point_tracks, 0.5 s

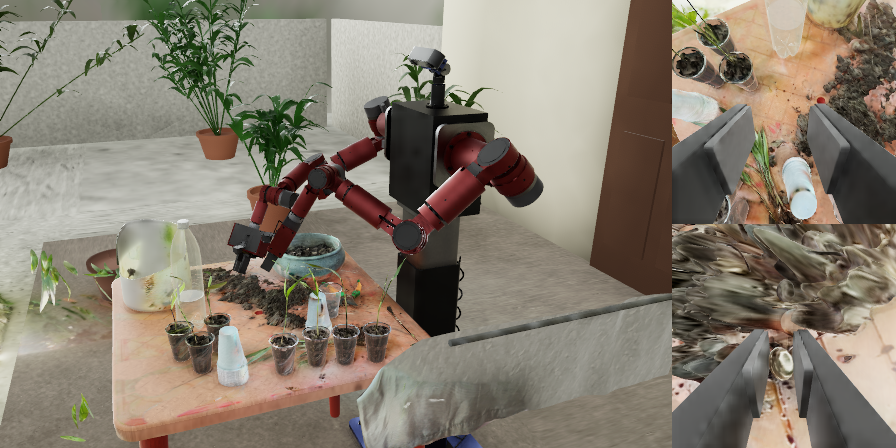R -328 153 2076, -32 94 -7, -77 -21 60, 16. L -180 102 1643, -50 79 36, 13 -34 93, 39. Camera 879, 0 -94 -34
0: (251.3, 235.5, 2.085)
1: (243.3, 270.2, 2.065)
2: (236.1, 267.4, 2.087)
10: (290.2, 226.7, 1.600)
11: (271.9, 257.5, 1.671)
12: (266.8, 266.2, 1.616)

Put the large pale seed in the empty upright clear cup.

0: (260.8, 219.1, 2.037)
1: (251.7, 253.9, 2.019)
2: (247.3, 252.6, 2.031)
10: (290.2, 226.6, 1.600)
11: (271.8, 257.6, 1.670)
12: (266.8, 266.0, 1.617)
